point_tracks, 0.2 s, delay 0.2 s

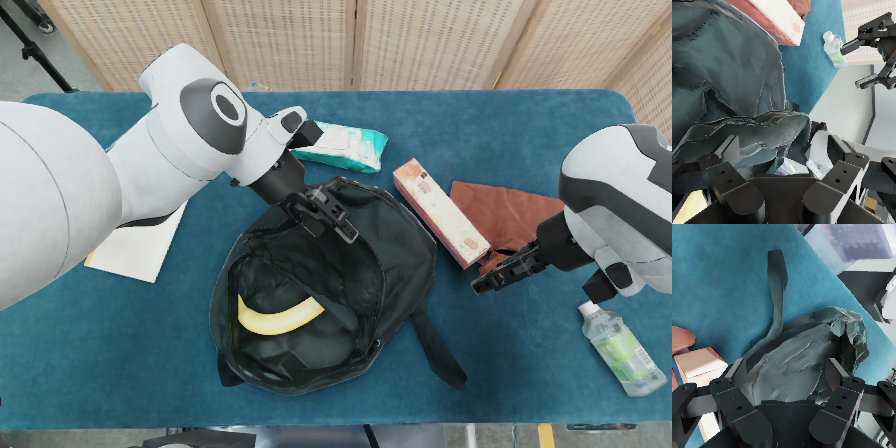R 239 81 675, -52 46 72, -70 25 -67, 78. L -3 14 676, 62 63 47, 55 7 -83, 85. Camera 841, 0 -37 -93
0: (561.9, 243.5, 0.589)
1: (506.0, 267.1, 0.707)
2: (476.6, 288.3, 0.642)
10: (280.9, 180.5, 0.620)
11: (354.1, 236.5, 0.633)
12: (316.4, 230.5, 0.720)

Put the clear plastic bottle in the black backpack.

0: (598.2, 267.1, 0.582)
1: (543.6, 284.6, 0.705)
2: (510.7, 308.2, 0.648)
10: (280.9, 180.4, 0.620)
11: (354.1, 236.4, 0.633)
12: (316.4, 230.4, 0.720)
